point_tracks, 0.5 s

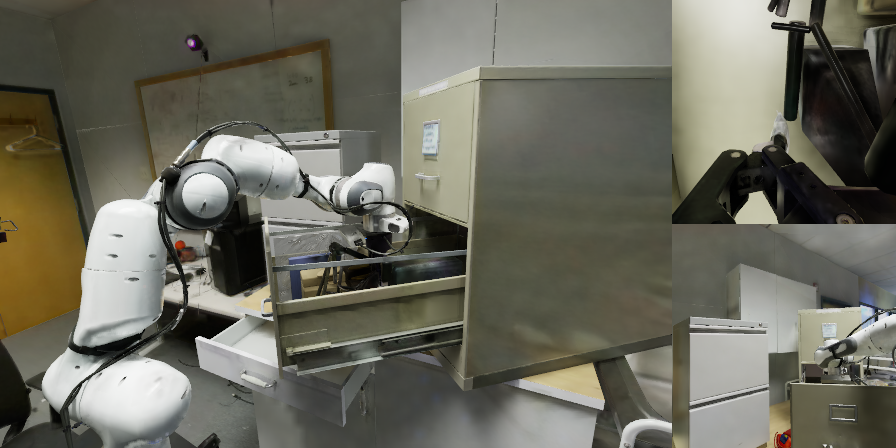R 121 198 937, 5 97 23, -19 -22 96, 66. Camera 633, -5 -97 -24
0: (377.2, 253.3, 0.909)
1: (382.9, 299.5, 0.896)
2: (373.4, 286.8, 0.978)

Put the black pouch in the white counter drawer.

0: (377.1, 253.2, 0.910)
1: (380.2, 295.8, 0.918)
2: (375.6, 289.8, 0.958)
